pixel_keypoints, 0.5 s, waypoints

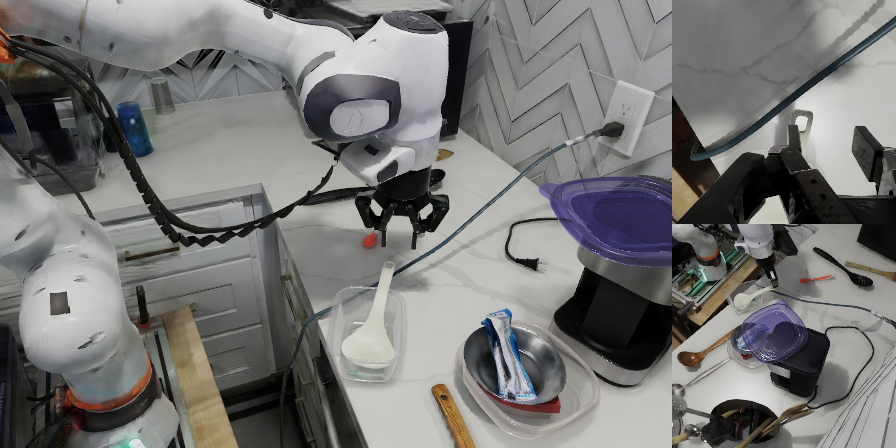R 101 25 742, 5 72 70, 99 7 -15, 43. Camera 592, -2 -81 -58

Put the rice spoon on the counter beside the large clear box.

R558442464534523476577534467
